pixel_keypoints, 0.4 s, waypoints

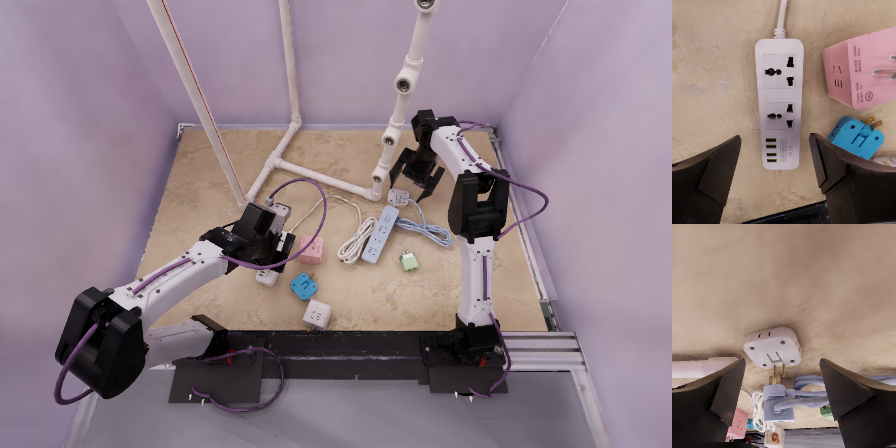R 217 -103 985, -6 40 91, 85 50 -16, 84. L -177 88 860, 16 3 99, 93 32 -16, 78. Camera 855, 0 -48 -88

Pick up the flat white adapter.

R577416508552440503579462506 L424555549458558542424539543
